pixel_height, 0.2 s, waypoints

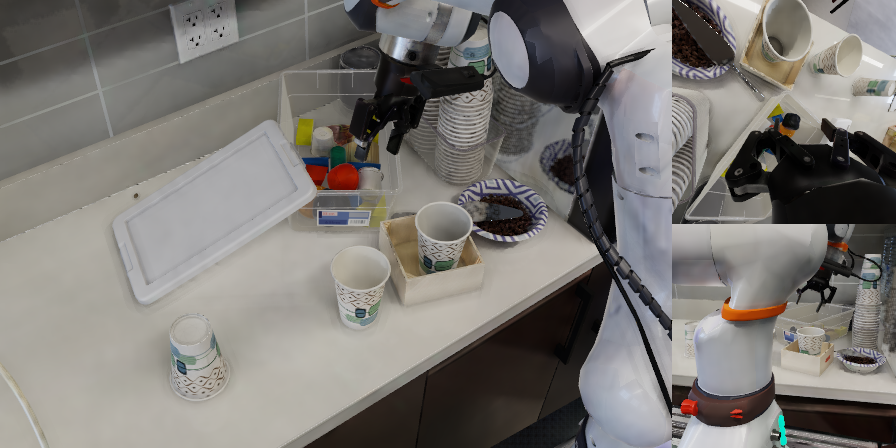R 68 856 960, -22 94 -27, -68 -35 -64, 73. Camera 1021, 0 73 69, 100 0 0

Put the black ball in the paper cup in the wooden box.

R366151149496509511499
